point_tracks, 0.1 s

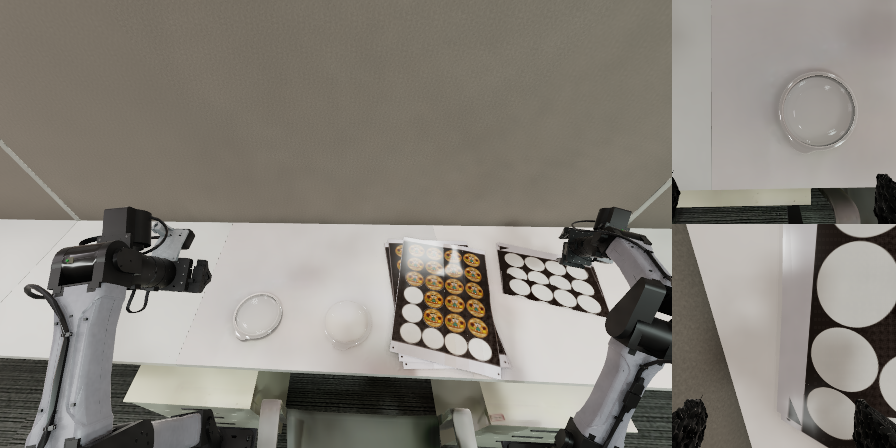R 746 82 915, 16 14 98, -21 97 -11, 73. L -337 120 630, 5 26 96, 100 4 -7, 94. Camera 856, -2 -69 -73
0: (588.5, 246.4, 0.798)
1: (563.8, 235.1, 0.920)
2: (560.3, 262.6, 0.910)
10: (151.0, 272.1, 0.514)
11: (212.1, 278.2, 0.626)
12: (163.8, 275.6, 0.634)

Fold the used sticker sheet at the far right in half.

0: (608.4, 250.0, 0.726)
1: (579.6, 232.7, 0.848)
2: (574.9, 269.6, 0.839)
10: (150.9, 272.2, 0.514)
11: (212.1, 278.2, 0.626)
12: (163.9, 275.6, 0.634)
